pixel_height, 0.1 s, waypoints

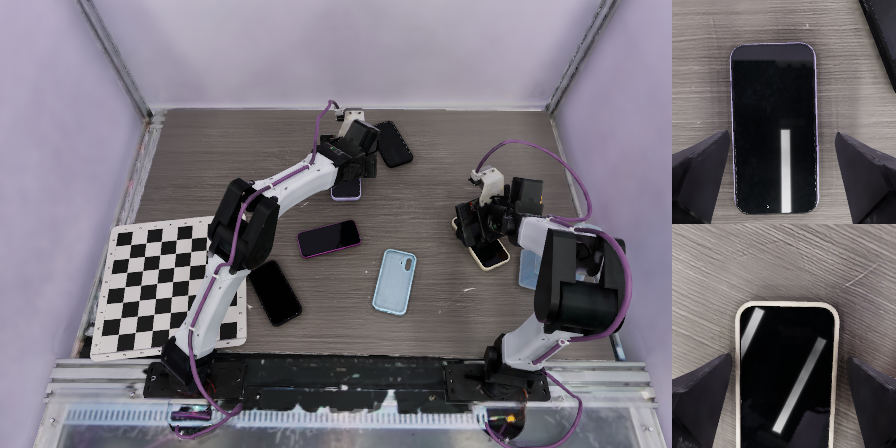R 309 931 526, -29 73 62, 91 1 41, 89. L 9 901 687, 1 67 74, 100 0 -2, 81. Camera 956, -2 87 50, 100 2 0

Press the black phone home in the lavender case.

R474228020501499501501 L347168050498499501499
